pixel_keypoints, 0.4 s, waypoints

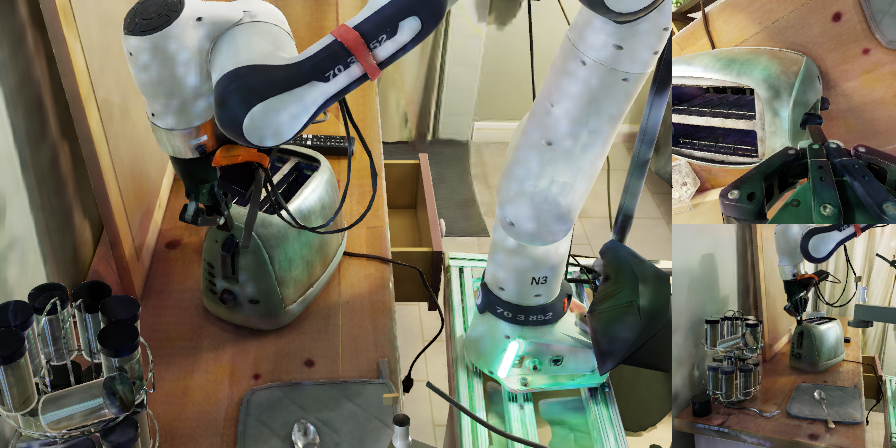R -150 -2 1125, 10 63 77, -40 74 -55, 1. Camera 874, 0 -80 -60

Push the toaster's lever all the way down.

R370407502395489503386510501
